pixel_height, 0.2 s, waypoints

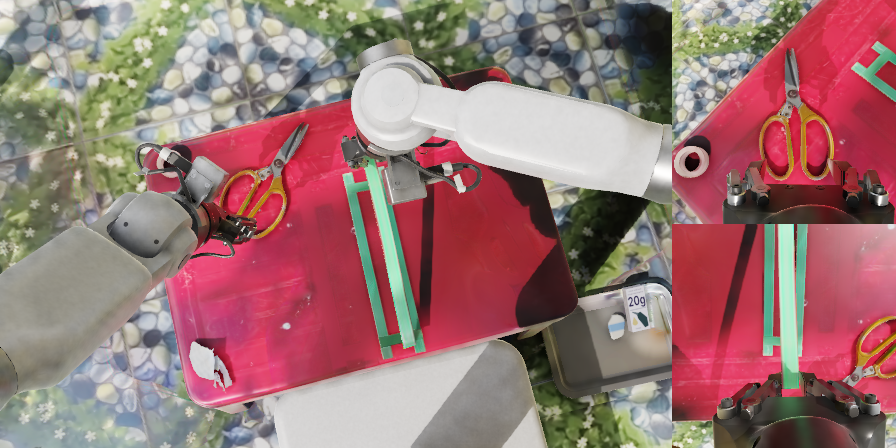R 46 1021 266, -5 100 7, -97 -3 -25, 17. L -153 1093 211, 19 94 29, 82 1 -57, 65. Camera 1178, 0 99 17, 100 0 0

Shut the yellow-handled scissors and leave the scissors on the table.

R372167131495504495483 L230214093499500499506
